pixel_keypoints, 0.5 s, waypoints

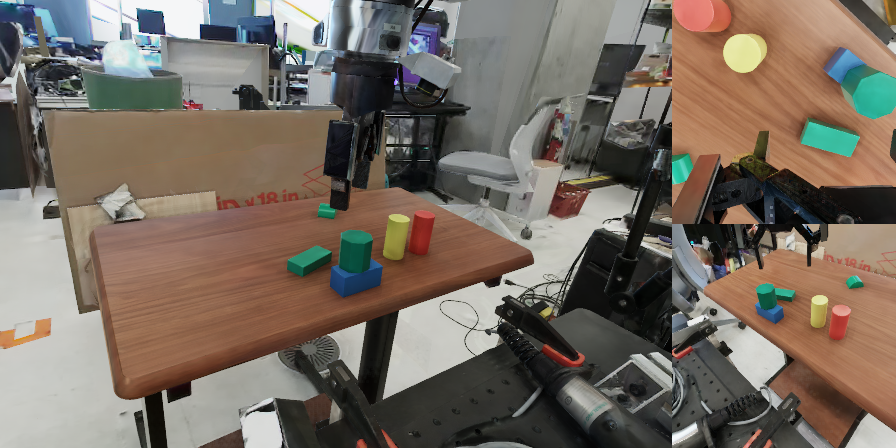R 18 -33 511, -9 91 40, -31 35 -88, 83. Camera 273, 9 -91 -40

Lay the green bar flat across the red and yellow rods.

R487383537502499527454538545
